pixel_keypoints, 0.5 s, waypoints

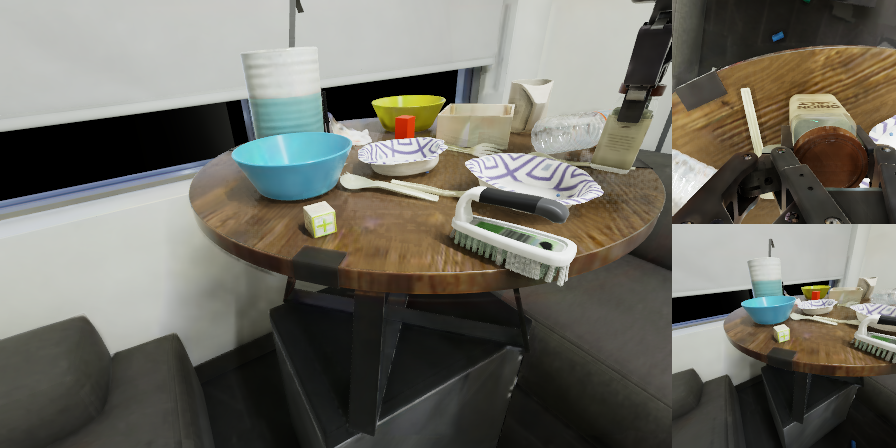R 372 -143 408, 6 88 47, -71 37 -60, 46. Camera 187, -6 -88 -47

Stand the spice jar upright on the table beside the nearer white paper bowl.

R827181531790344497787349557
